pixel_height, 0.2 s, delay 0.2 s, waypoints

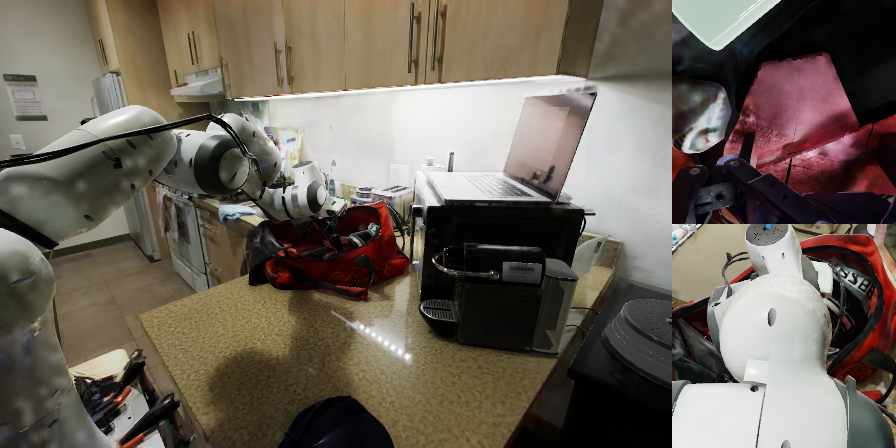R -3 477 1053, 29 93 20, -31 -11 95, 88. Camera 530, -1 33 94, 100 2 0

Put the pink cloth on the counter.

R339255036499499500458
